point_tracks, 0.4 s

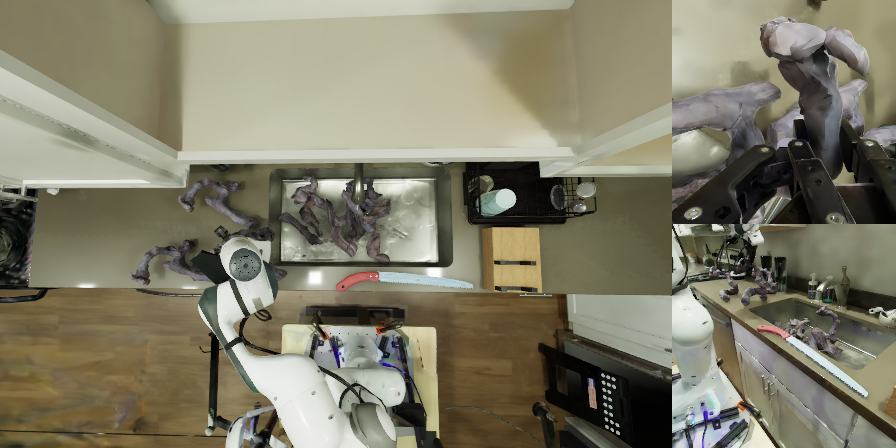R -336 53 940, -41 -11 91, -58 -74 -35, 26. Camera 1150, -6 -10 -99
0: (234.8, 247.1, 0.831)
1: (236.2, 245.7, 0.948)
2: (226.0, 235.3, 0.932)

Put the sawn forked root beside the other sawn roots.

0: (230.2, 242.8, 0.813)
1: (228.6, 238.3, 0.924)
2: (224.1, 233.6, 0.917)
